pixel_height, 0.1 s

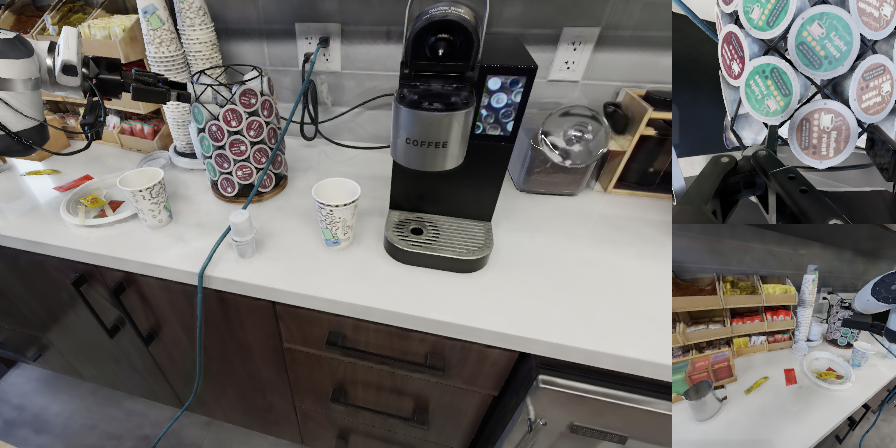R -316 228 742, 86 34 37, -40 0 92, 67. Camera 473, -2 62 79, 100 3 0

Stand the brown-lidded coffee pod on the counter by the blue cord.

R187093245500498500501
